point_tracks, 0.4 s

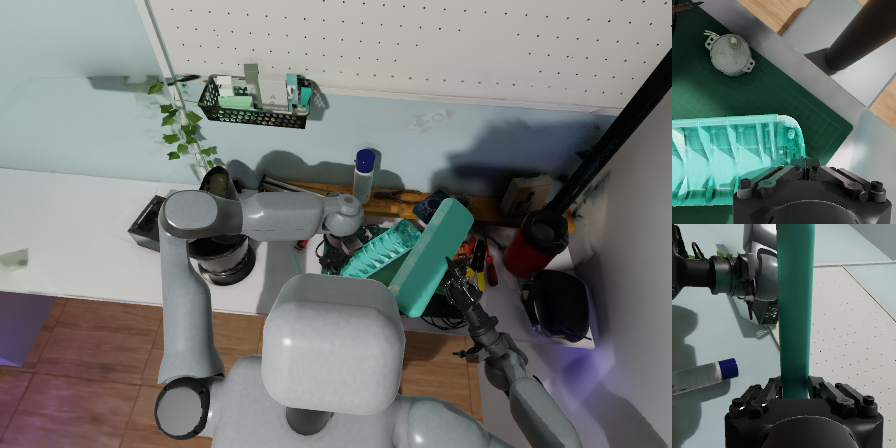R 266 92 984, -49 -87 2, 40 -25 -88, 29. L -6 162 1176, -5 66 75, -83 39 -40, 3. Camera 1119, 2 -56 -83
0: (468.8, 304.2, 0.981)
1: (438.2, 263.2, 1.005)
2: (450.7, 259.9, 0.962)
10: (336.0, 254.4, 1.086)
11: (330.6, 280.8, 1.171)
12: (337.1, 277.3, 1.180)

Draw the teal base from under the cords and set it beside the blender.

0: (468.9, 304.2, 0.981)
1: (441.8, 262.3, 0.993)
2: (446.9, 260.9, 0.975)
10: (324.7, 267.5, 1.051)
11: (319.8, 293.3, 1.137)
12: (325.9, 290.5, 1.145)
